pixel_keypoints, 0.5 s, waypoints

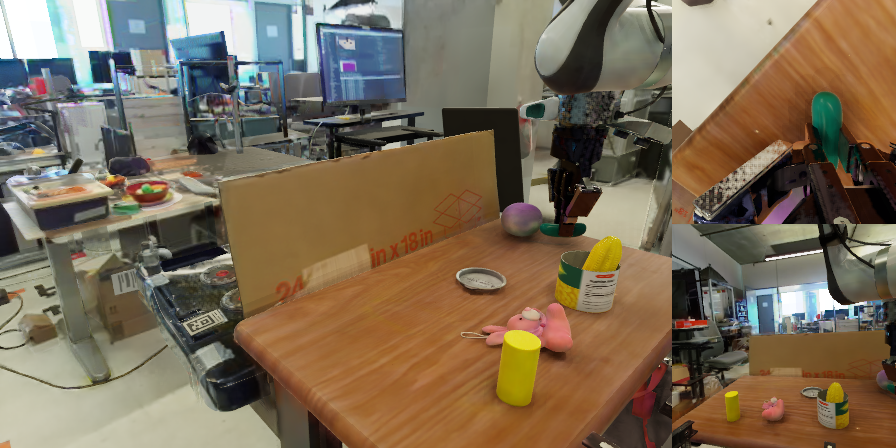R 375 4 724, 2 94 35, -8 35 -93, 18. Camera 285, -2 -94 -33

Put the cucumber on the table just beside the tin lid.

R707384393698502384696508409
